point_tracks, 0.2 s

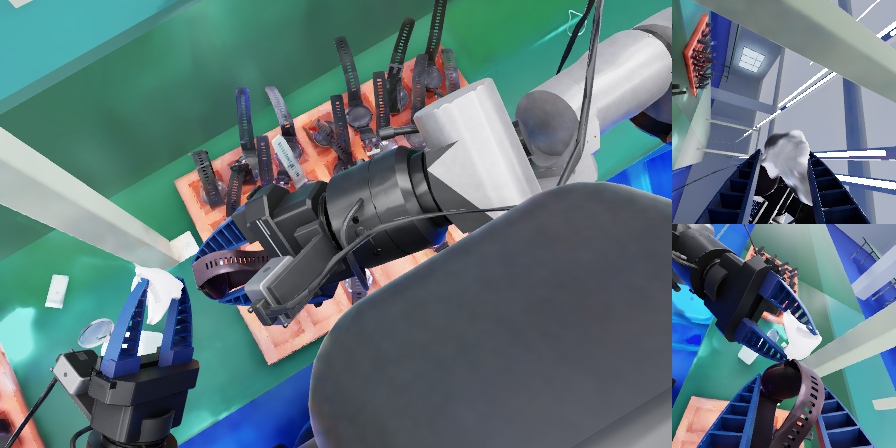R -119 52 572, -83 35 43, -50 -81 -31, 44. L -174 68 567, 20 -98 -4, -48 -6 -88, 43. Camera 897, 0 -22 -97
0: (314.9, 235.3, 0.520)
1: (236.1, 299.6, 0.582)
2: (200.2, 250.3, 0.562)
10: (140.7, 407.3, 0.571)
11: (138.8, 293.4, 0.539)
12: (185.3, 290.8, 0.594)

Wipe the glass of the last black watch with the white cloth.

0: (309.3, 236.6, 0.522)
1: (219.4, 283.9, 0.578)
2: (208.3, 268.6, 0.571)
10: (140.6, 407.2, 0.572)
11: (155.5, 292.5, 0.558)
12: (170.3, 291.6, 0.576)
